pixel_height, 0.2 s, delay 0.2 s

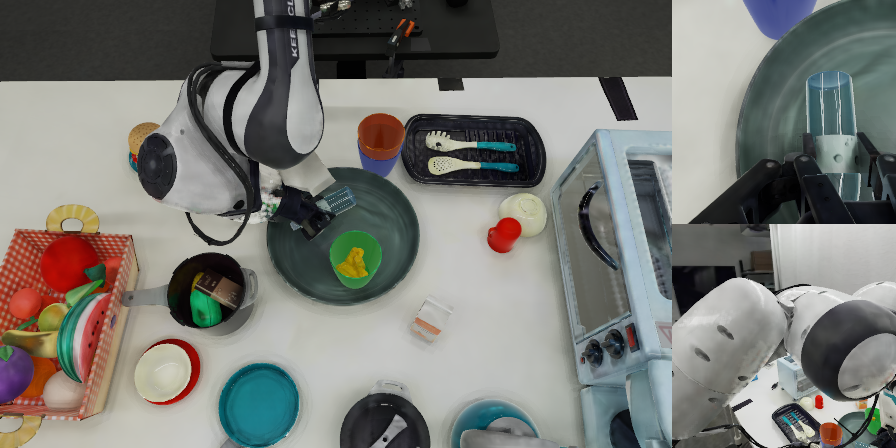R -28 723 395, 50 82 29, 50 1 -87, 33. Camera 756, -1 89 45, 100 1 0

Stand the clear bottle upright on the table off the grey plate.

R323207043499500500467
